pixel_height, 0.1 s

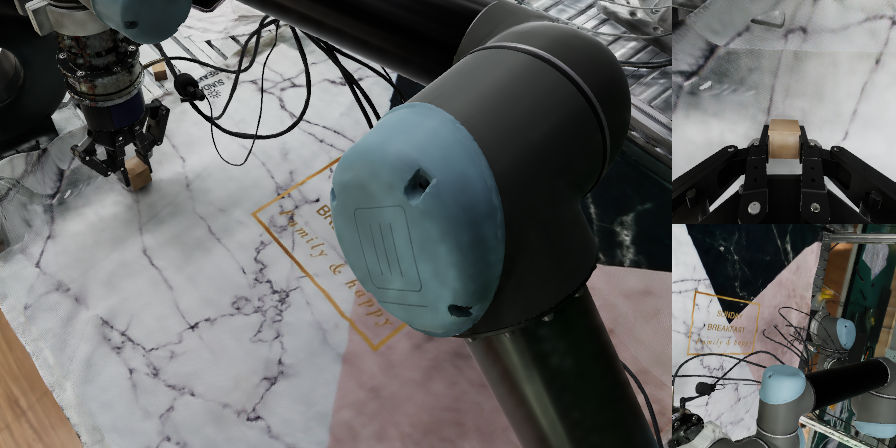R -252 703 600, 0 100 0, 70 0 72, 30. Camera 728, 3 81 59, 100 -4 0

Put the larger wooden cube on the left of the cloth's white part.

R136173020500500500470
